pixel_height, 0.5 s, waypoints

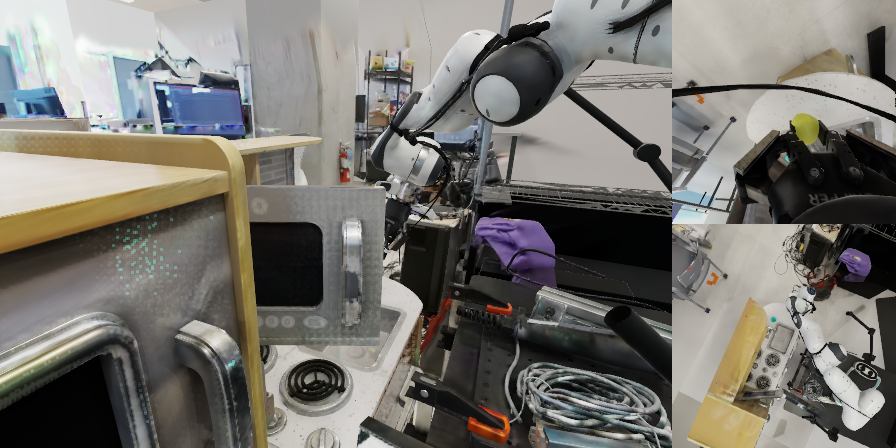R 123 382 932, -37 92 -13, 55 11 -83, 38. Camera 537, 0 30 95, 100 0 0

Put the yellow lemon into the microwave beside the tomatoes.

R357250234489532515463
